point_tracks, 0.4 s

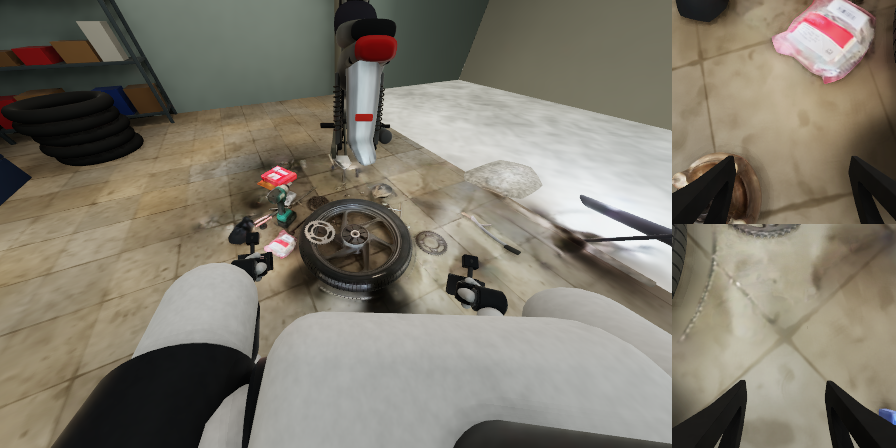R 451 221 704, 26 11 96, 94 18 -28, 47. L -304 145 745, -20 7 98, 98 -7 20, 71. Base. Camera 846, 0 -68 -73
0: (469.6, 290.4, 0.589)
1: (446.3, 280.6, 0.714)
2: (466.4, 285.4, 0.695)
10: (252.3, 264.8, 0.628)
11: (271.4, 259.3, 0.755)
12: (247.2, 261.8, 0.736)
base: (0.000, 0.000, 0.000)

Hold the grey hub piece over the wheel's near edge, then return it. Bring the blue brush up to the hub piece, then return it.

0: (479.8, 302.8, 0.571)
1: (454.7, 291.4, 0.695)
2: (475.7, 298.0, 0.674)
10: (244.7, 272.8, 0.617)
11: (265.3, 266.3, 0.743)
12: (240.3, 270.4, 0.723)
